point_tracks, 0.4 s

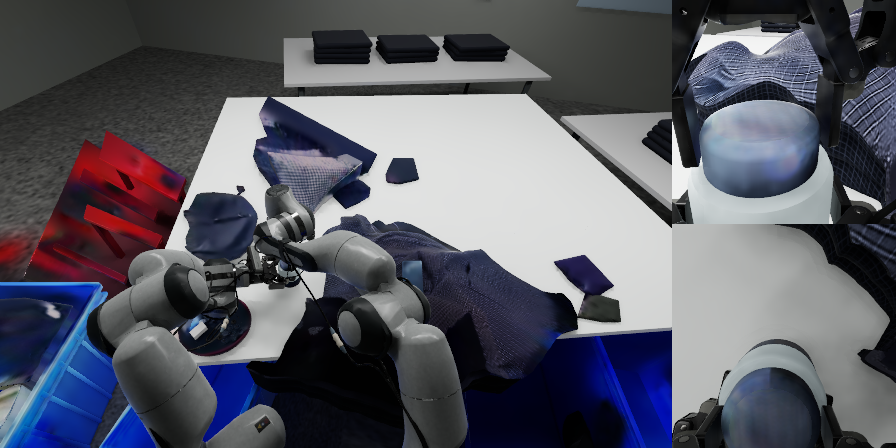R -178 144 1171, -2 69 72, 57 60 -57, 71. L -168 174 1207, 90 -4 44, 35 68 -64, 83. Camera 1096, 2 -69 -72
0: (284.8, 241.7, 1.085)
1: (282.3, 254.9, 1.197)
2: (294.1, 271.3, 1.146)
10: (260.6, 273.0, 1.154)
11: (295.7, 280.3, 1.174)
12: (288.6, 259.3, 1.240)

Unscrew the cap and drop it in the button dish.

0: (285.5, 241.0, 1.083)
1: (285.5, 258.1, 1.182)
2: (291.5, 266.6, 1.156)
10: (260.9, 273.2, 1.153)
11: (294.6, 276.3, 1.185)
12: (290.3, 263.3, 1.226)
